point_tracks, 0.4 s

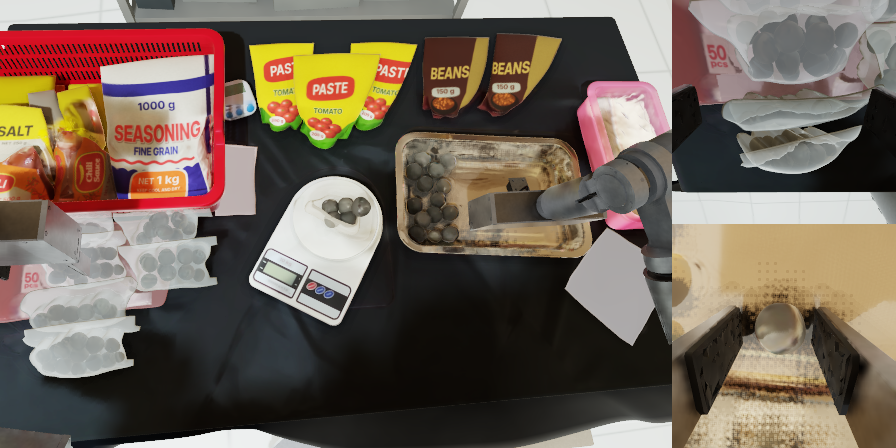R 272 -7 836, -10 11 99, 99 -5 11, 39. L -383 57 641, -7 33 94, 99 -5 10, 94. Camera 784, 8 -34 -94
0: (530.2, 210.7, 0.718)
1: (478.9, 220.9, 0.833)
2: (512.2, 219.1, 0.840)
10: (-10.8, 239.5, 0.529)
11: (88.7, 265.1, 0.647)
12: (-2.8, 269.7, 0.636)

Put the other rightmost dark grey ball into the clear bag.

0: (530.1, 210.9, 0.718)
1: (483.5, 220.8, 0.834)
2: (507.4, 219.5, 0.839)
10: (-11.0, 239.8, 0.529)
11: (88.6, 265.2, 0.647)
12: (-2.9, 269.8, 0.636)
